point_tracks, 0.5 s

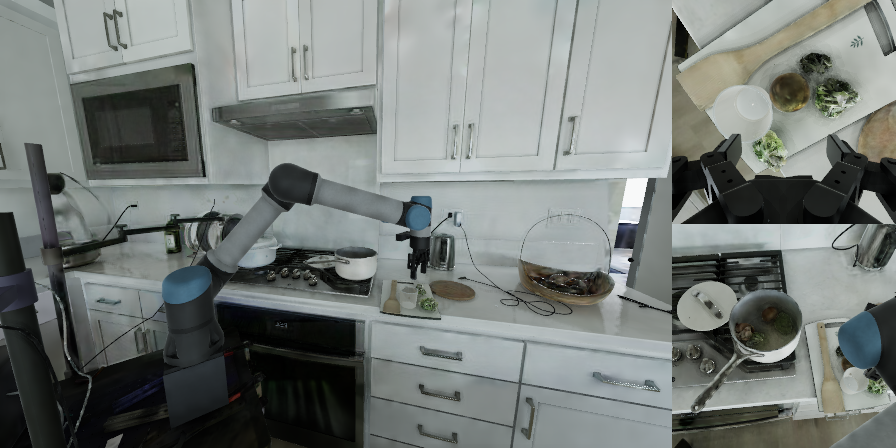R 323 196 886, 2 99 16, 71 -13 70, 78. Camera 465, -1 -99 -16
0: (419.8, 244.2, 0.867)
1: (412.7, 277.7, 0.852)
2: (424.1, 270.7, 0.920)

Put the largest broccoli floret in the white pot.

0: (432.1, 254.9, 0.823)
1: (425.1, 290.5, 0.807)
2: (435.1, 282.0, 0.878)
